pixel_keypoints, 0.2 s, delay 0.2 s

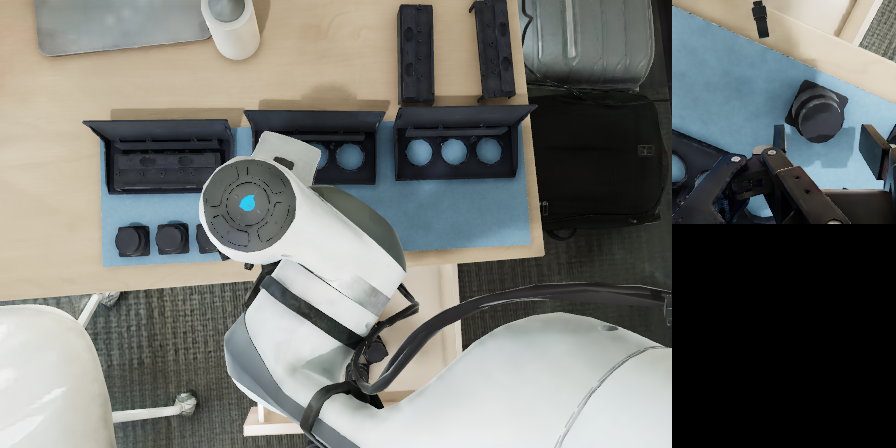R -81 6 744, -5 6 100, -89 44 -7, 58. Camera 793, 4 -7 -100

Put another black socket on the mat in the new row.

R450546446480553454426576450
